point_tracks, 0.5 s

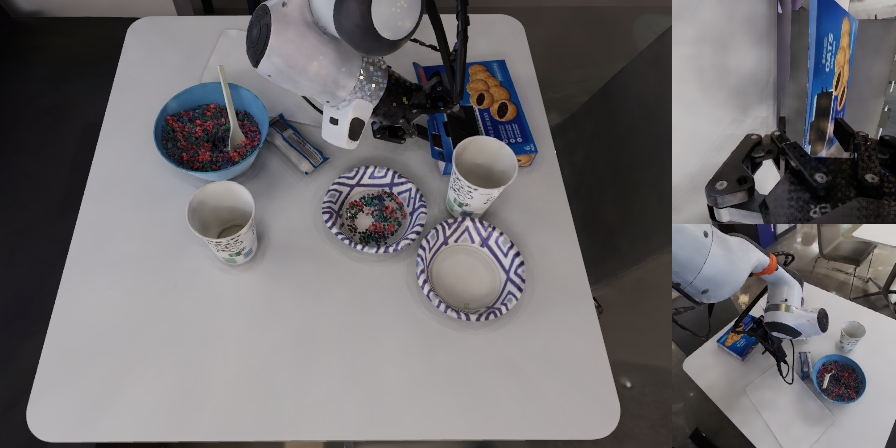R 171 -158 781, 76 17 62, 63 -41 -66, 60. Camera 669, 0 -45 -89
0: (391.4, 99.7, 0.707)
1: (424.9, 137.7, 0.808)
2: (463.9, 110.5, 0.755)

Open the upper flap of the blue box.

0: (397.8, 104.9, 0.699)
1: (433.6, 144.3, 0.796)
2: (472.9, 116.1, 0.741)
